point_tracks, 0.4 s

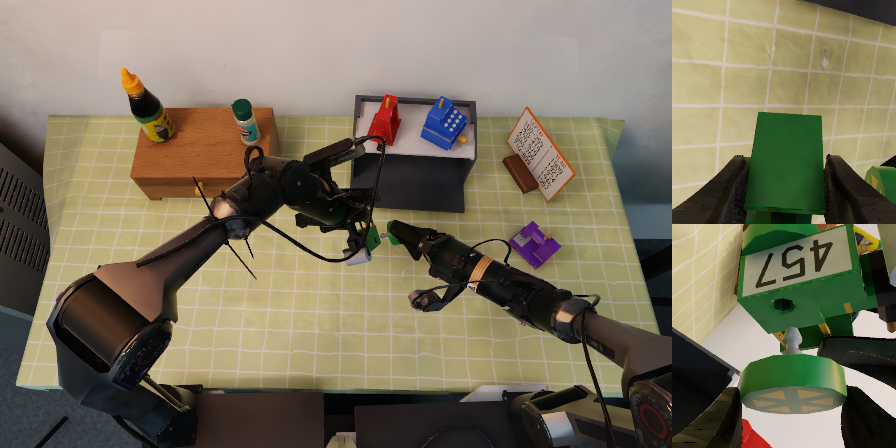R 112 12 748, -74 -45 50, -50 -13 -86, 42. L 34 -9 760, 49 23 84, 86 -28 -42, 30. Camera 861, -1 -40 -91
0: (466.9, 267.4, 0.687)
1: (410.1, 233.4, 0.774)
2: (396.2, 229.1, 0.721)
10: (319.7, 199.1, 0.659)
11: (369.5, 214.3, 0.749)
12: (343.3, 222.9, 0.771)

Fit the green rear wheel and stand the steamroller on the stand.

0: (466.6, 269.0, 0.691)
1: (405.8, 234.0, 0.761)
2: (401.3, 232.5, 0.744)
10: (319.7, 199.1, 0.659)
11: (361.4, 216.9, 0.756)
12: (351.0, 220.3, 0.764)
